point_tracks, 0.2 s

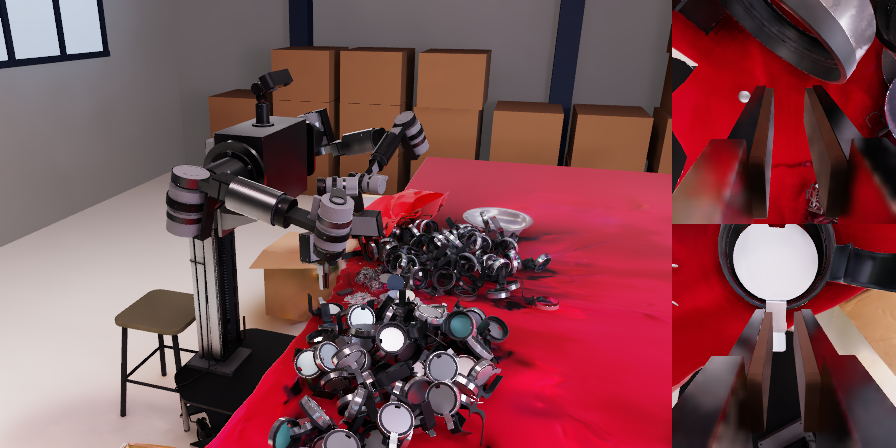R -35 181 1762, 3 98 18, -75 14 -65, 9. L 105 94 2074, 17 80 58, 93 6 -36, 12. Camera 856, 0 -94 -34
0: (322.9, 245.3, 1.740)
1: (327.9, 283.6, 1.771)
2: (320.6, 285.6, 1.753)
10: (360.8, 223.5, 2.005)
11: (370.3, 251.1, 2.069)
12: (361.5, 250.3, 2.080)

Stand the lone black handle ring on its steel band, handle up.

0: (322.9, 245.4, 1.740)
1: (328.0, 283.7, 1.771)
2: (320.6, 285.7, 1.753)
10: (356.0, 222.7, 2.004)
11: (367.5, 248.3, 2.073)
12: (359.6, 246.2, 2.091)
